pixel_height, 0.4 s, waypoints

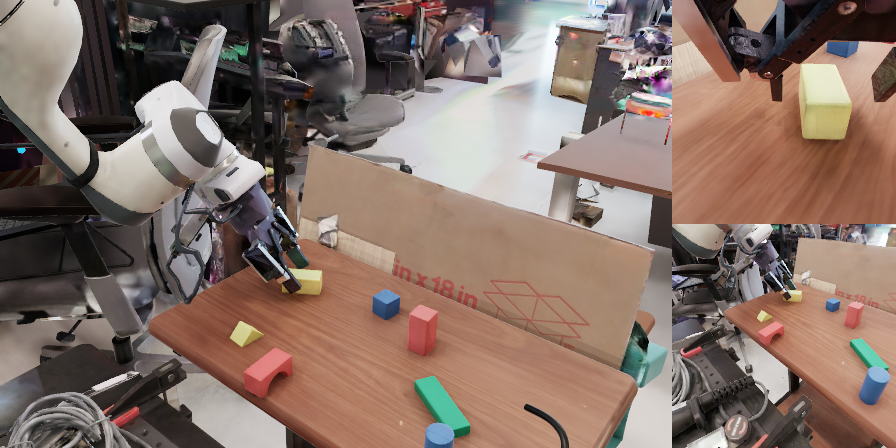R -59 518 822, 56 83 -8, -13 -2 -99, 68. Camera 546, 0 46 89, 100 0 0

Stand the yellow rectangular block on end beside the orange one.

R301279022501500498457
